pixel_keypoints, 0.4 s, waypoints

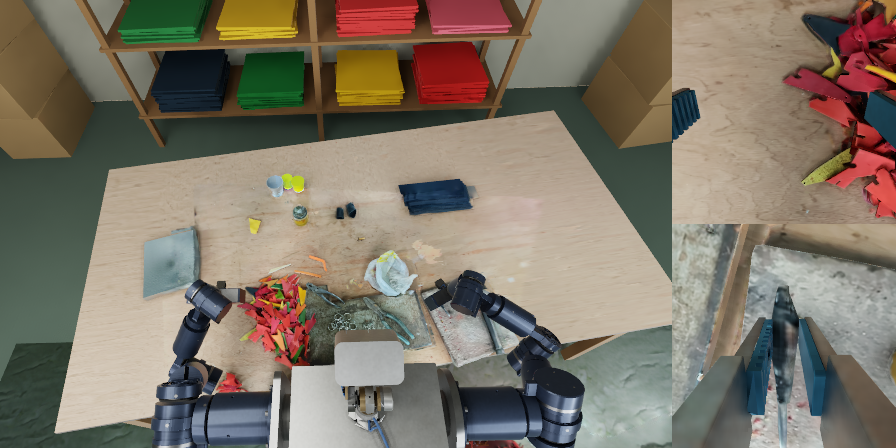R 361 265 1359, -8 37 93, 88 -42 24, 15. L -368 259 1315, 1 27 96, 100 -2 0, 92. Camera 1363, -2 -54 -84

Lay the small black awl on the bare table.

R632542525619554528625554521 L382609500
